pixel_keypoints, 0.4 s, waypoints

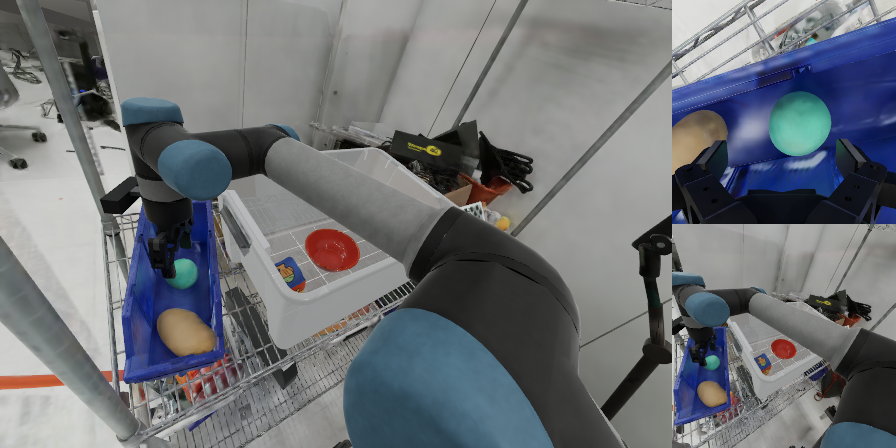R -325 73 545, -18 83 53, -12 -55 82, 85. Camera 571, 26 -74 -62

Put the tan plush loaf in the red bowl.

R318541310319658325357591345
